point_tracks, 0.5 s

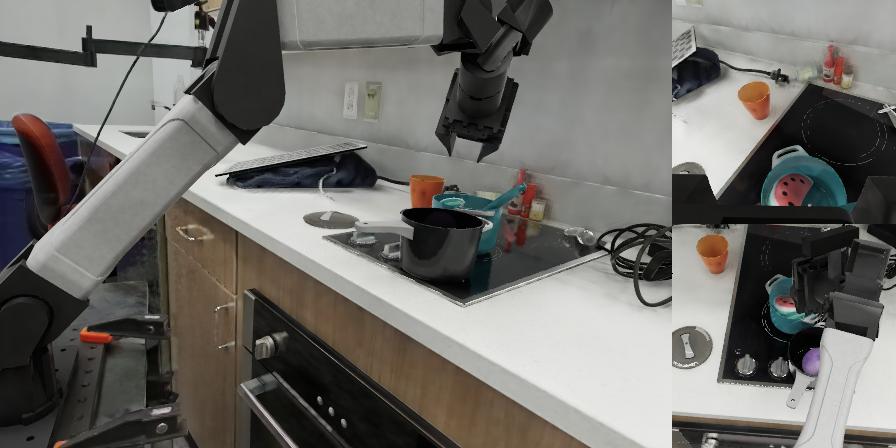R 199 -108 682, 22 22 95, 92 28 -28, 40. Camera 234, 7 -96 -28
0: (470.8, 118.4, 0.568)
1: (446.1, 149.0, 0.691)
2: (484.8, 158.3, 0.674)

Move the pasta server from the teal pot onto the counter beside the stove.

0: (470.4, 132.0, 0.577)
1: (443.7, 160.4, 0.699)
2: (481.5, 170.6, 0.684)
